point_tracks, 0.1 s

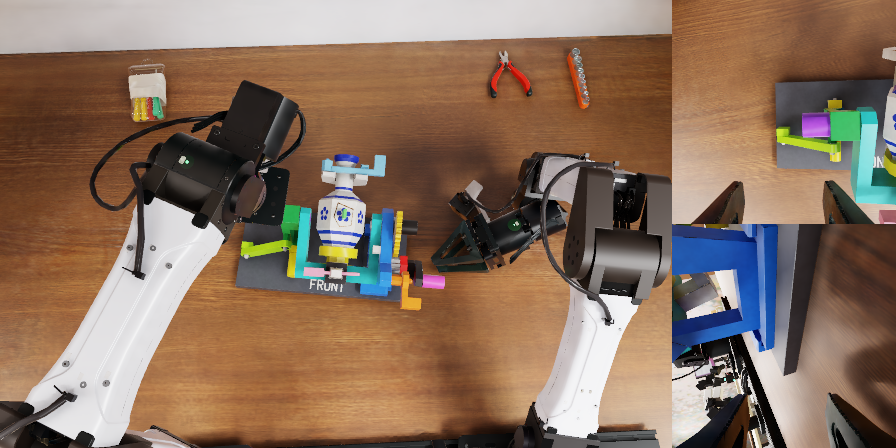R 172 62 908, -88 42 22, 37 32 87, 39. L -113 -39 712, -8 -2 100, 99 15 8, 39. Camera 906, 1 -36 -93
0: (512.9, 231.4, 0.882)
1: (438.6, 257.4, 0.882)
2: (446.0, 266.8, 0.934)
10: (238.0, 190.0, 0.593)
11: (270.1, 196.9, 0.715)
12: (223.5, 189.8, 0.710)

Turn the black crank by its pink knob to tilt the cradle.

done
